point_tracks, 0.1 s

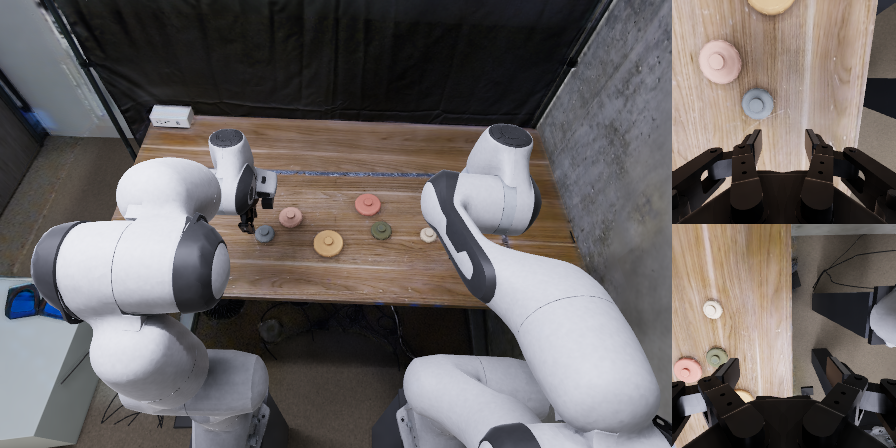R 263 34 934, -5 54 84, -5 84 -54, 85. L -232 -7 1132, -1 53 85, -1 85 -53, 43. Camera 1114, 2 -54 -84
0: (468.6, 208.9, 0.834)
1: (449.3, 219.9, 0.963)
2: (454.1, 259.5, 0.906)
10: (244.1, 195.9, 1.030)
11: (250.3, 231.3, 1.115)
12: (253.1, 211.8, 1.148)

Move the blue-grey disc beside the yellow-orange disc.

10: (251.1, 195.5, 1.078)
11: (256.7, 229.7, 1.163)
12: (258.9, 211.2, 1.197)
